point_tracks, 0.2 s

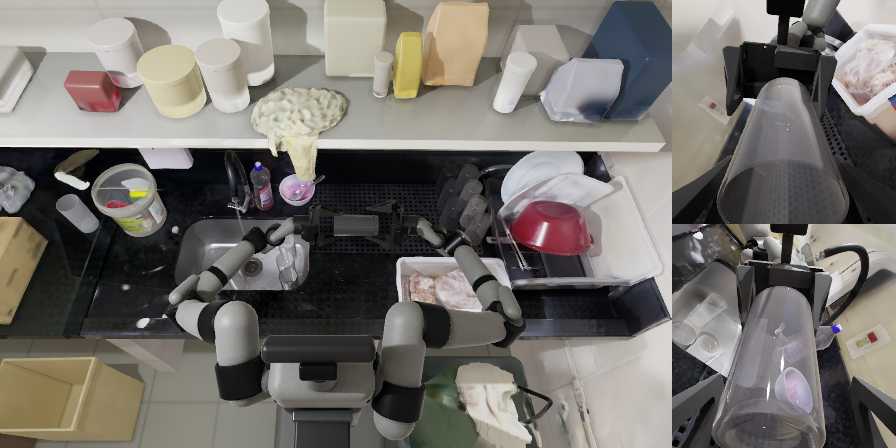R 96 -2 1175, -98 -6 17, 0 -95 -32, 82. L 14 4 1183, 100 0 0, 0 97 22, 61. Camera 1235, 0 -52 -85
0: (412.5, 225.6, 1.155)
1: (369.2, 240.0, 1.191)
2: (370.2, 205.9, 1.159)
10: (299.1, 225.1, 1.182)
11: (340.9, 239.0, 1.192)
12: (341.1, 211.3, 1.173)

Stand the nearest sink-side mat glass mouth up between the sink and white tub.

0: (414.3, 226.0, 1.155)
1: (371.1, 240.7, 1.192)
2: (371.9, 206.3, 1.160)
10: (298.4, 225.0, 1.182)
11: (340.4, 231.8, 1.186)
12: (340.4, 217.9, 1.176)
